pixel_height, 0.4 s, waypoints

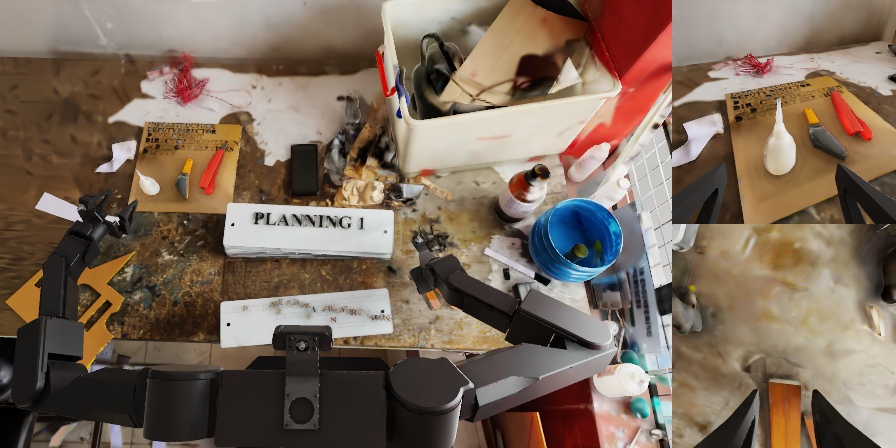R 247 1212 323, -7 99 14, 92 1 40, 35. L -534 1111 502, 36 25 90, 93 0 -37, 75. Camera 1234, 1 93 37, 100 -1 0

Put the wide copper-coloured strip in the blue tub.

R424279020502499499501 L121199123500500500501
